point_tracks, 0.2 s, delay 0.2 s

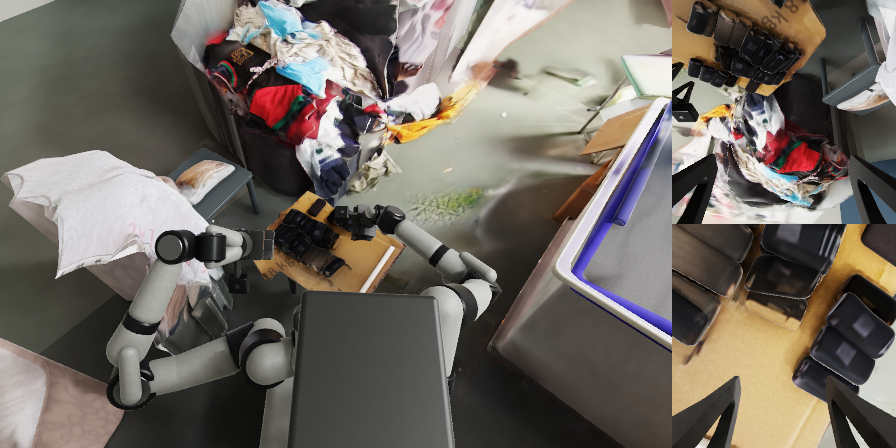R 62 21 1281, -39 37 84, 7 -90 43, 59. L -208 44 944, 4 -1 100, -100 -4 4, 89. Camera 1186, 2 -55 -83
0: (371.6, 216.1, 1.180)
1: (354.2, 241.2, 1.264)
2: (355.3, 219.6, 1.298)
10: (235.9, 245.5, 0.824)
11: (228.6, 241.1, 0.947)
12: (273.0, 243.2, 0.942)

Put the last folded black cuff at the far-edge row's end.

0: (352.3, 223.7, 1.160)
1: (345.0, 251.7, 1.247)
2: (335.9, 230.1, 1.275)
10: (235.9, 245.5, 0.824)
11: (228.7, 241.1, 0.947)
12: (272.9, 243.2, 0.942)
